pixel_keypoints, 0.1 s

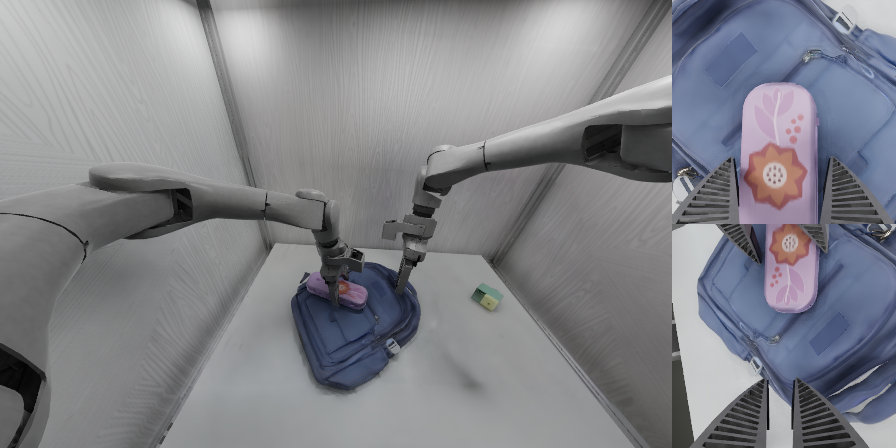R 201 200 598, -17 95 28, 28 -22 93, 25. L 19 237 671, 16 79 60, -34 61 -72, 97. Base. Camera 675, 0 -83 -55

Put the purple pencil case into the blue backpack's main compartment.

R573543500563600492562587507 L500567500499623494510577505 B500500500
